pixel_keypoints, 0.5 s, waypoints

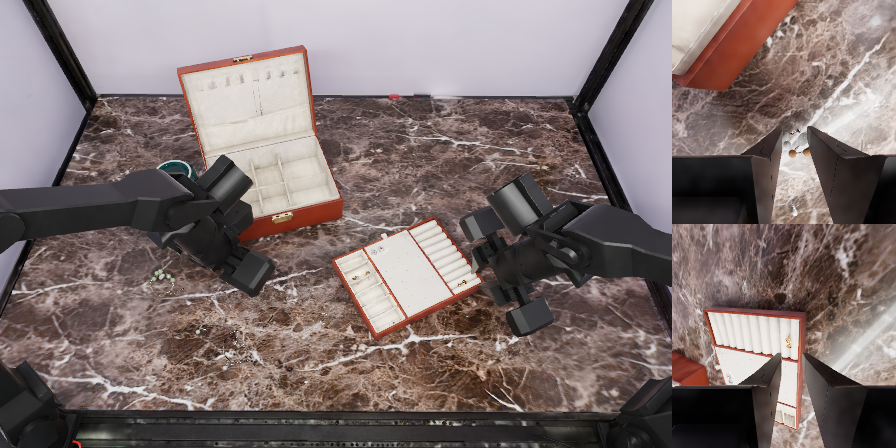R 229 86 735, -23 29 93, 39 90 -19, 19. L -172 77 778, 18 44 88, 84 40 -37, 20. Camera 721, 0 -58 -82

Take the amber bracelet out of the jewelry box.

R688556500 L372538530409585527394573525
